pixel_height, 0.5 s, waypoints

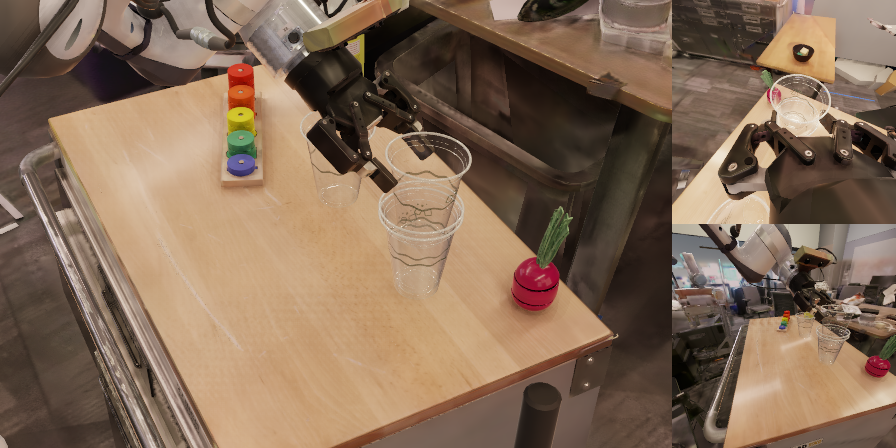R 78 664 896, 67 58 -47, -56 -3 -83, 74. Camera 819, 0 64 77, 100 0 0

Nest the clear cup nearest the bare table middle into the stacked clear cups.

R406188133502502498499
